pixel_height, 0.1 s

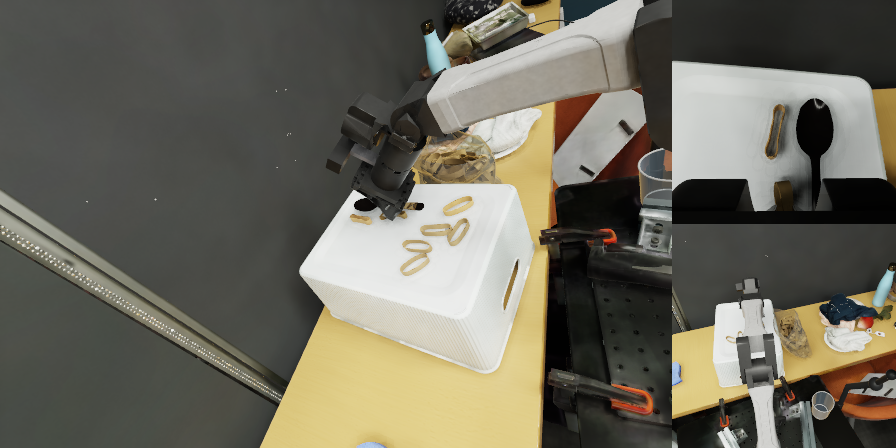R -97 411 494, -59 73 36, 50 -2 87, 11. Camera 582, -32 58 75, 88 48 0

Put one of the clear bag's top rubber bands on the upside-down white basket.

R391218172498499502489
